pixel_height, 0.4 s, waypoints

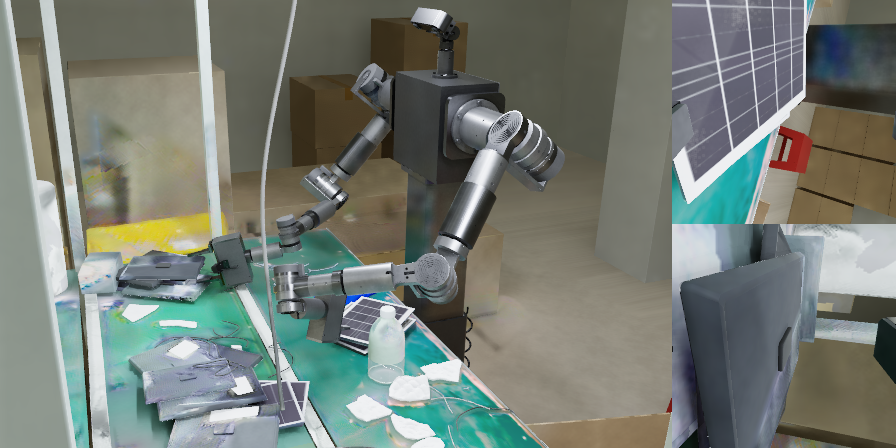R -421 870 1998, -97 23 0, -23 -97 -2, 80. L 33 825 1628, 45 42 79, 21 -91 37, 80. Camera 944, 0 34 94, 100 0 0

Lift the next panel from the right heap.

R190268074499500500501 L349310119500500500501
